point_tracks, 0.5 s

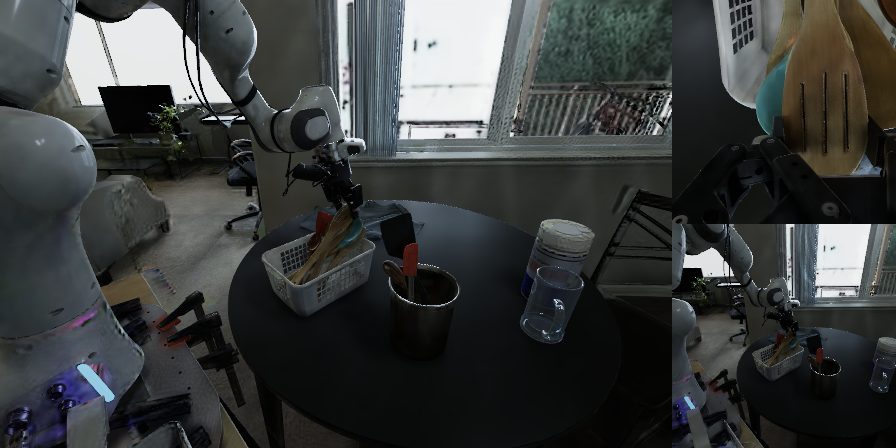R 34 -28 892, 24 87 44, -66 -19 73, 57. Camera 577, -3 -89 -46
0: (337.9, 175.1, 0.839)
1: (357.2, 216.7, 0.864)
2: (338.9, 212.2, 0.920)

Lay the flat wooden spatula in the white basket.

0: (337.4, 178.5, 0.844)
1: (351.2, 218.3, 0.886)
2: (342.7, 215.7, 0.913)
